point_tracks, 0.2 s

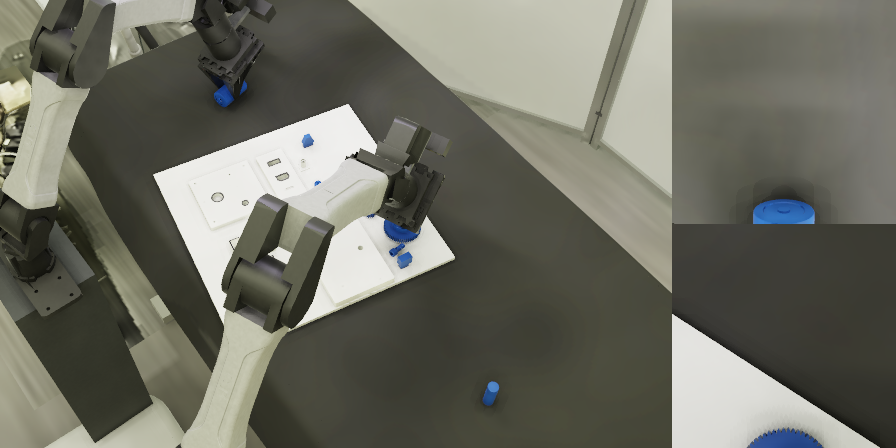R 105 -6 1317, 30 7 95, 86 42 -30, 48. L -203 -250 1502, 20 33 92, 80 49 -35, 29. Camera 1098, 0 -58 -81
0: (382.2, 214.1, 1.203)
1: (382.1, 211.6, 1.328)
2: (418.8, 229.1, 1.307)
10: (205.3, 57.0, 1.391)
11: (237.6, 96.1, 1.493)
12: (217.8, 84.6, 1.510)

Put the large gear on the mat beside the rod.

0: (383.2, 213.4, 1.202)
1: (382.9, 210.4, 1.327)
2: (420.6, 228.6, 1.305)
10: (205.3, 57.0, 1.391)
11: (231.6, 92.6, 1.498)
12: (223.6, 88.0, 1.505)
